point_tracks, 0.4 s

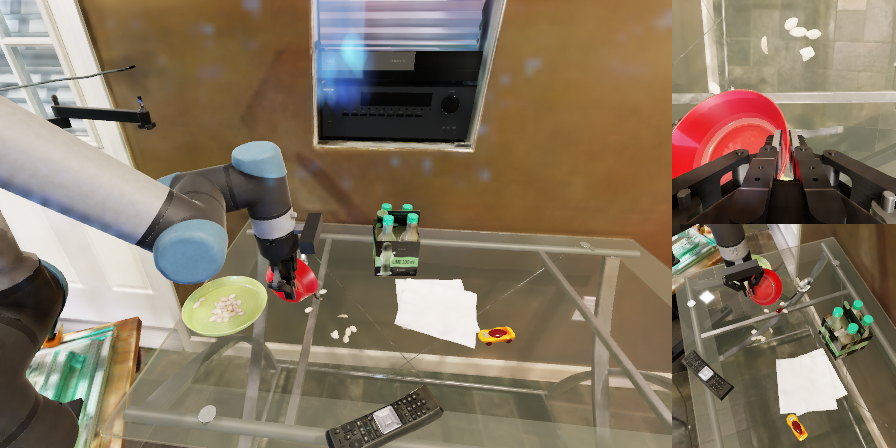R -94 134 663, 9 83 56, -12 56 -82, 7. Camera 549, -1 -86 -50
0: (278.8, 242.9, 0.596)
1: (291.6, 284.9, 0.674)
2: (288.5, 294.5, 0.652)

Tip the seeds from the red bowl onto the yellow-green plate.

0: (285.8, 247.0, 0.601)
1: (307.4, 286.6, 0.676)
2: (305.8, 294.1, 0.661)
